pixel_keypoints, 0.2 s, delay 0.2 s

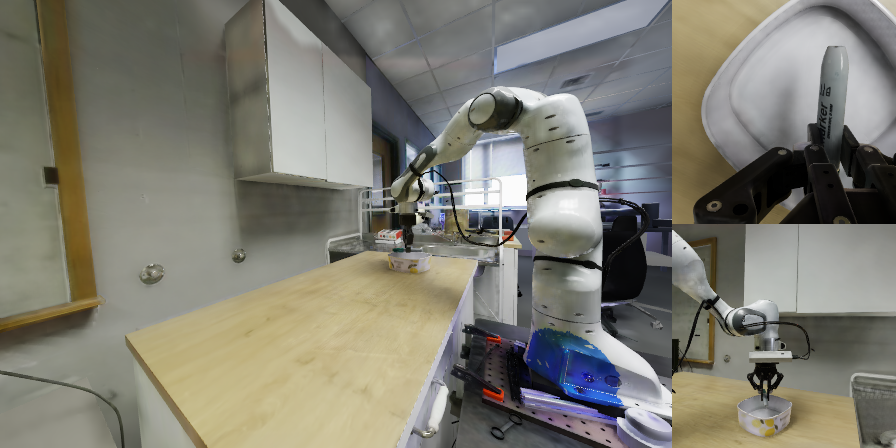R 337 120 1037, 2 100 7, -11 7 -99, 18. Camera 286, -4 -100 -6

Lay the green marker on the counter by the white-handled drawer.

R559488404559529396560530411
